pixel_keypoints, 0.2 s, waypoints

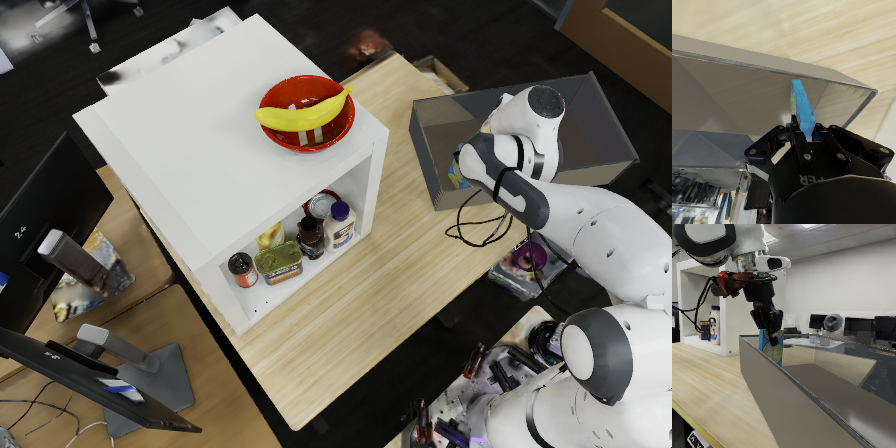R 322 -157 1167, -14 17 97, -93 32 -19, 20. Camera 1078, 1 -45 -89

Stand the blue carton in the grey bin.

R650389502634408502623414503
